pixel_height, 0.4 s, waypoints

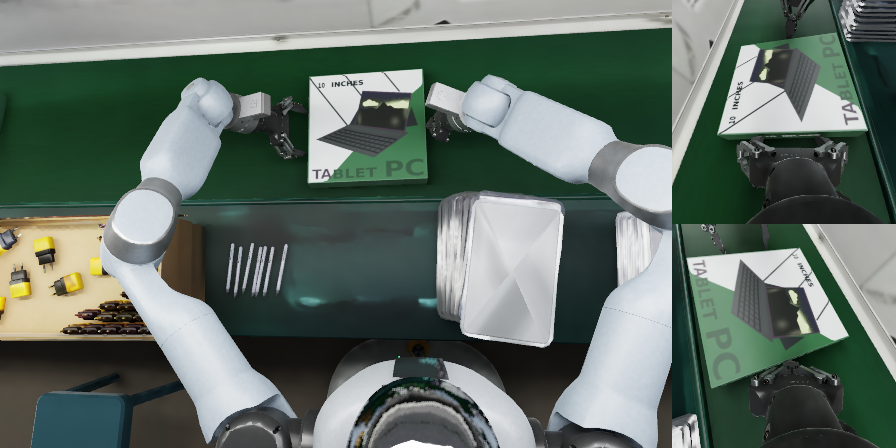R 47 1156 500, -33 90 28, 35 -15 93, 0. L -234 1160 500, 51 85 12, 0 14 -99, 98. Camera 1192, -14 96 23, 99 14 0

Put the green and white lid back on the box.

R423130026501498501500 L313135022501502498499
